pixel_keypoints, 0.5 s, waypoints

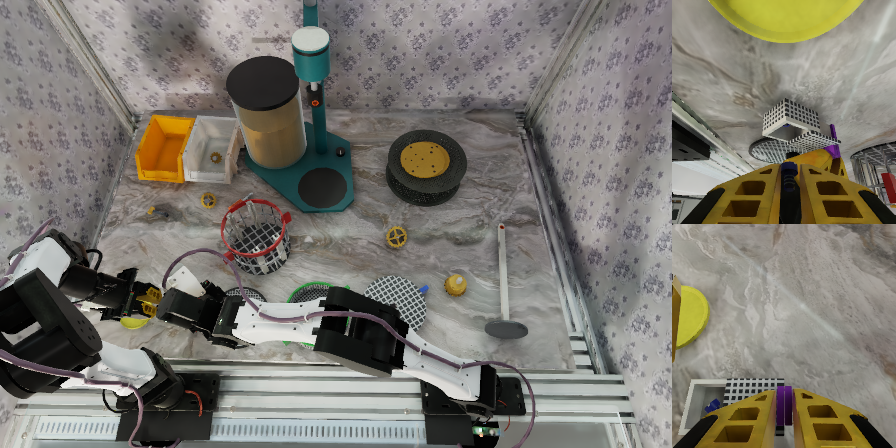R -313 158 869, -54 -14 83, 69 -64 34, 8. L -376 172 832, 55 42 72, 8 -88 46, 9. Camera 877, -2 -48 -88

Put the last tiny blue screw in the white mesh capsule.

R373634500355611501362602498 L281609526336623520335636525
